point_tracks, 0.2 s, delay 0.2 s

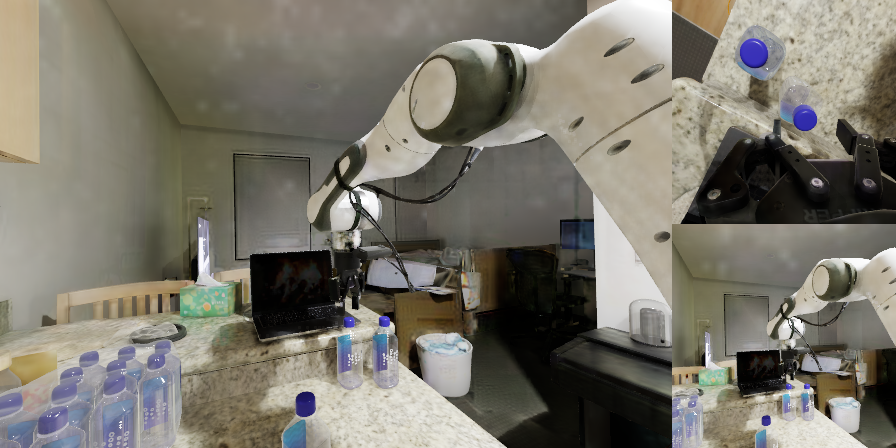R 36 237 754, 3 100 -2, -61 0 -79, 65. Camera 434, -2 -100 1
0: (347.4, 266.4, 0.756)
1: (357.3, 306.2, 0.787)
2: (339.7, 314.0, 0.720)

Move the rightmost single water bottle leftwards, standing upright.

0: (346.8, 281.1, 0.755)
1: (356.4, 320.1, 0.788)
2: (339.0, 329.4, 0.721)
